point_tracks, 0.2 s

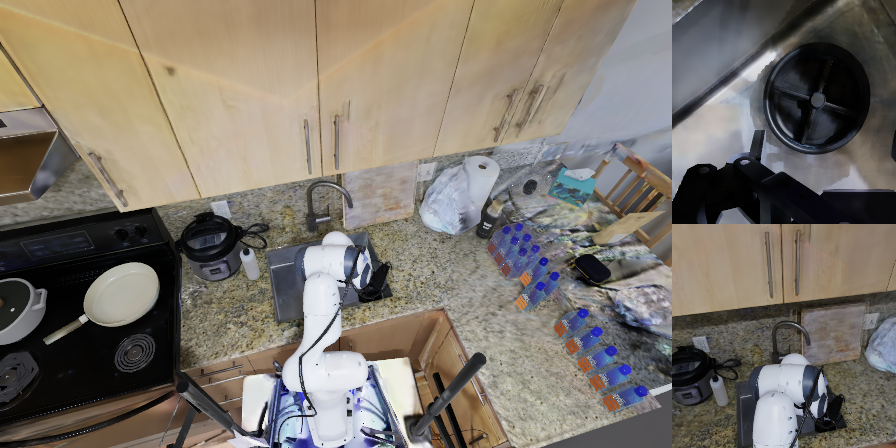R 157 341 1736, 19 68 71, -38 72 -59, 89. Camera 1596, 0 -63 -77
0: (365.0, 280.3, 1.651)
1: (371.9, 285.2, 1.768)
2: (364.6, 303.8, 1.705)

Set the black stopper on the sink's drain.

0: (368.4, 283.2, 1.672)
1: (375.0, 287.8, 1.789)
2: (368.0, 306.4, 1.725)
